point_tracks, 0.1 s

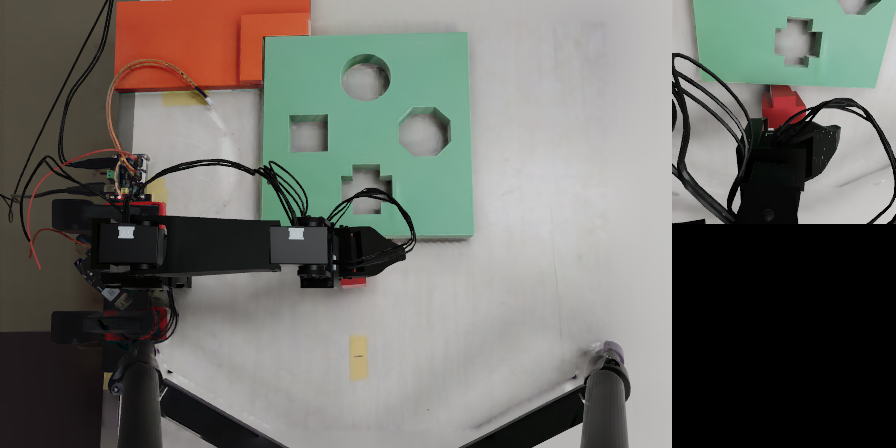R 9 27 480, 18 14 97, 98 -9 -17, 51. Camera 542, -6 -15 -99
0: (313.7, 241.7, 0.363)
1: (302.9, 263.5, 0.486)
2: (393.5, 255.8, 0.474)

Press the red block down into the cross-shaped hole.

0: (308.5, 242.8, 0.369)
1: (303.8, 264.0, 0.492)
2: (392.4, 256.2, 0.478)
